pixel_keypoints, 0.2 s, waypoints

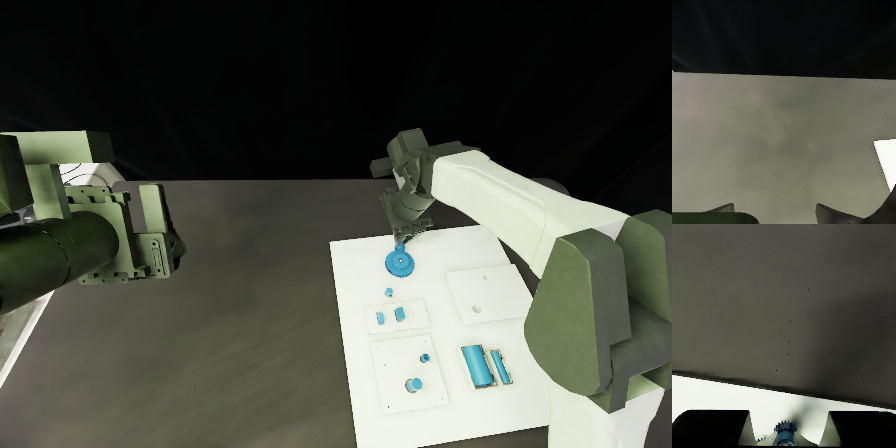R 141 39 617, -7 33 94, 96 -23 15, 13. L -242 36 374, -3 -24 97, 100 -3 2, 72. Camera 564, 0 -56 -83

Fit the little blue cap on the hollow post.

R584497497556529495574522498 L239607500
